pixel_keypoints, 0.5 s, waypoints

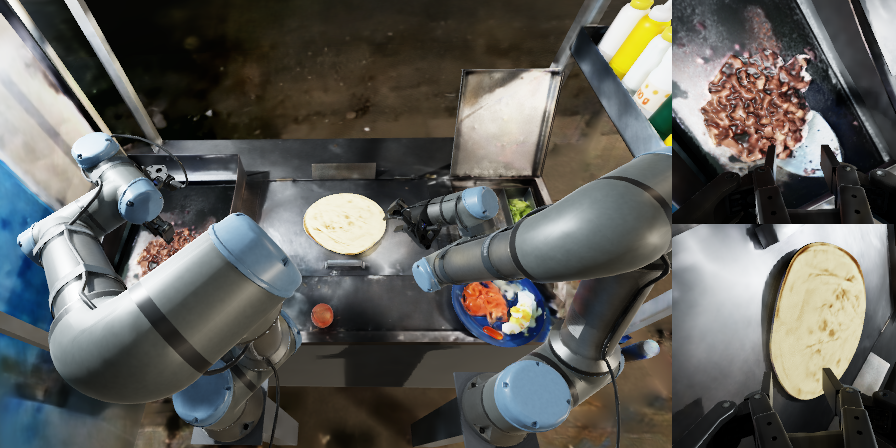R 164 -2 1062, -54 15 83, -67 -67 -31, 46. L -445 30 934, 2 55 84, 86 42 -30, 40. Camera 1181, -2 -55 -83

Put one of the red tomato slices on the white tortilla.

R625522387608555395592534417 L305477500335524501320511499
